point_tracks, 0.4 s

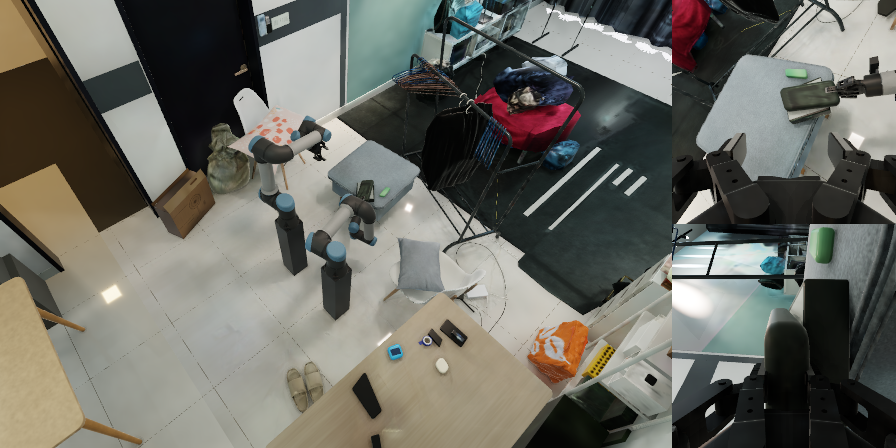R 211 -190 3002, 29 -78 55, 6 59 81, 25. L -71 -484 2679, 67 27 69, -21 96 -18, 70. Camera 2728, 0 -60 -80
0: (359.1, 211.4, 2.936)
1: (363.1, 197.7, 2.983)
2: (363.1, 201.4, 3.020)
10: (313.5, 147.1, 2.596)
11: (324.3, 160.3, 2.671)
12: (327.1, 148.2, 2.687)

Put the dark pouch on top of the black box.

0: (359.0, 211.4, 2.936)
1: (362.9, 196.4, 2.972)
2: (363.0, 202.7, 3.033)
10: (313.4, 147.1, 2.596)
11: (324.3, 160.3, 2.671)
12: (327.1, 148.2, 2.687)
